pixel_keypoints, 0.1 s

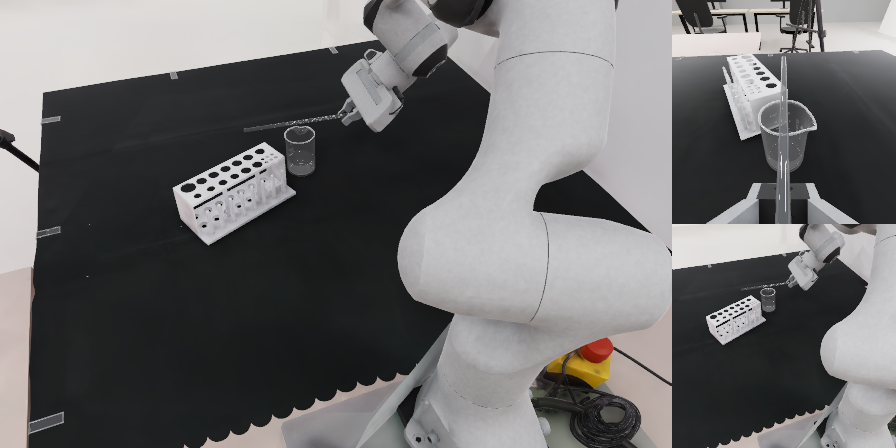R 20 -238 1113, -73 61 31, -28 -68 68, 7. Camera 742, 2 -71 -71

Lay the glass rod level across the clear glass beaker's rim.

R548291507509351510506344506
